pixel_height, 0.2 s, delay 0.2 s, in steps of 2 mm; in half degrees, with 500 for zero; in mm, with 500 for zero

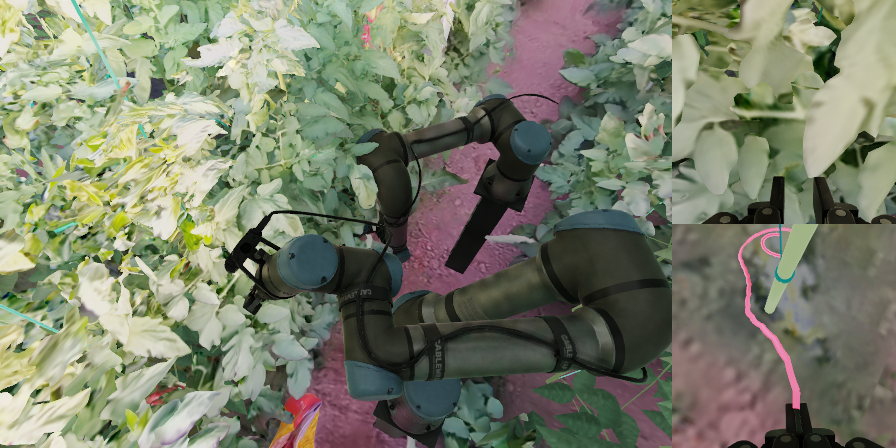R 15 1551 796, -27 95 19, -4 -21 98, 1. L -157 776 308, -40 88 25, 50 -2 87, 22. Camera 1715, 0 86 50, 100 0 0

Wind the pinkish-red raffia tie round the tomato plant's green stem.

R357236073485536503499 L260286469500500500499
